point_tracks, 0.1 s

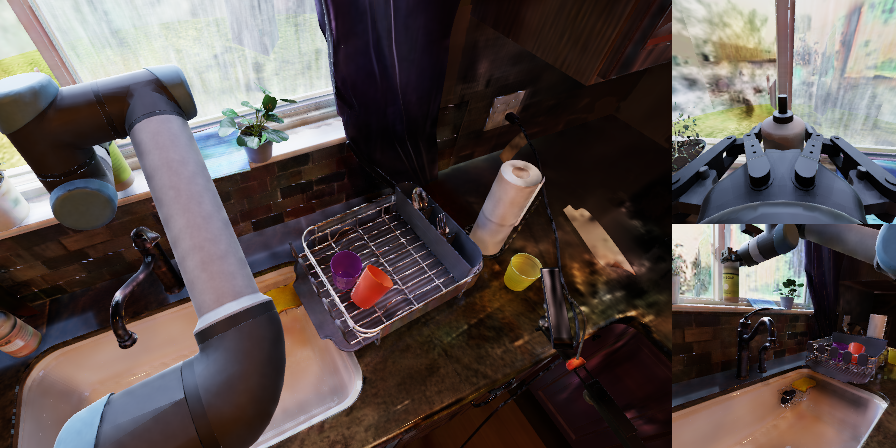R -479 -189 687, -48 -57 66, 87 -38 31, 59. Camera 861, 0 -63 -77
0: (83.3, 151.9, 0.607)
1: (58.8, 130.2, 0.675)
2: (104.4, 117.9, 0.699)

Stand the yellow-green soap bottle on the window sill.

0: (84.1, 153.0, 0.610)
1: (71.4, 128.4, 0.684)
2: (93.9, 122.3, 0.697)
